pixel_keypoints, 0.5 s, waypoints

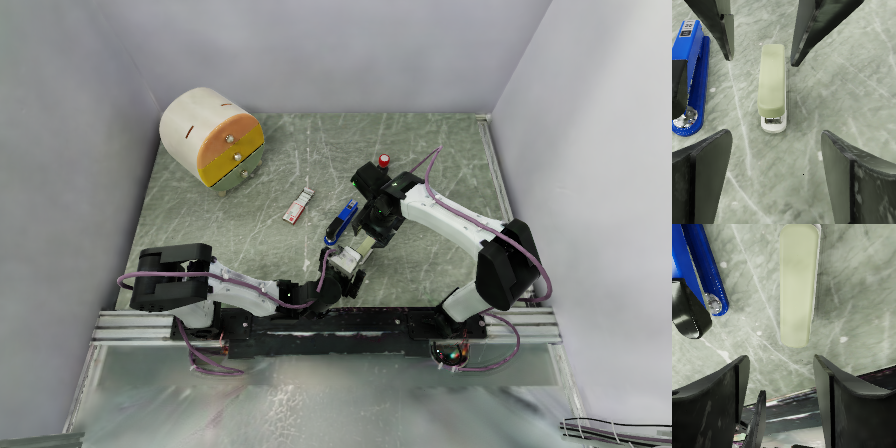R 81 35 920, -8 28 96, 79 60 -11, 49. L 41 100 894, 58 -57 59, 80 54 -26, 64. Camera 936, 1 -46 -89

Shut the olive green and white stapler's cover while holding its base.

R540498488519502490543529490 L486610509527578511499547511
